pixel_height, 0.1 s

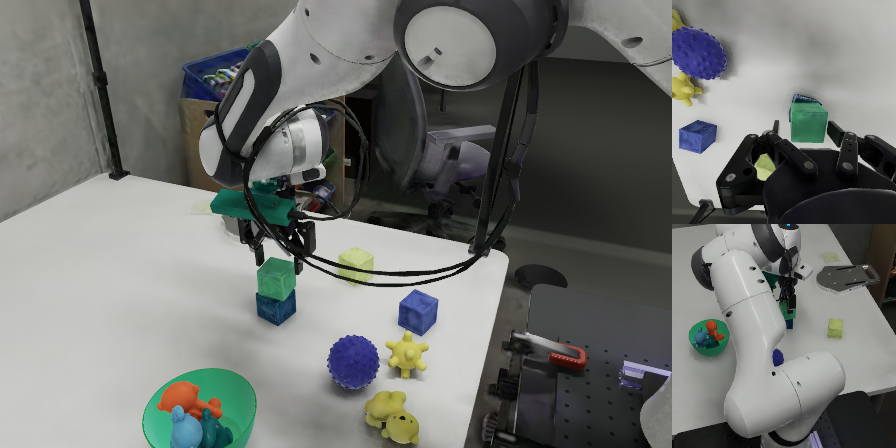R -103 531 786, 2 100 -2, -92 3 38, 76. Camera 644, 0 49 87, 100 0 0

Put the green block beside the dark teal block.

R278276087503499502499
